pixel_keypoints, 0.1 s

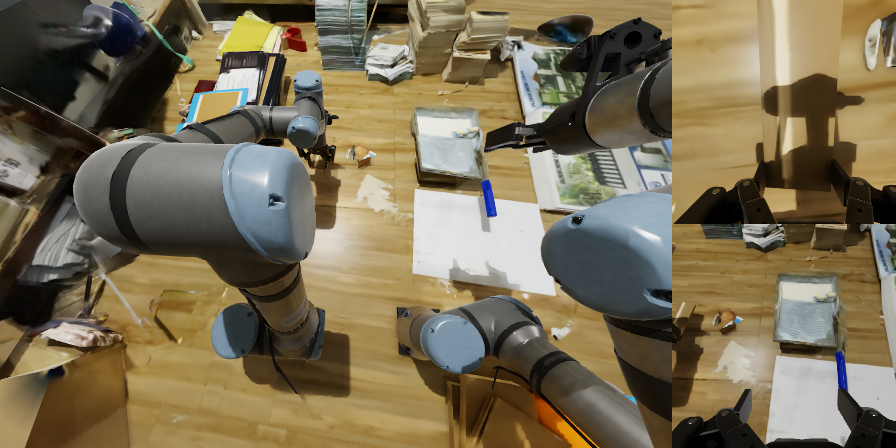R 341 -150 410, 7 -13 99, 100 4 -6, 88. L -69 -234 818, 1 42 91, 98 17 -9, 66. Camera 758, -2 -35 -94

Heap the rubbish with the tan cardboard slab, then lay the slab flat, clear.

L479377508491415507473410506
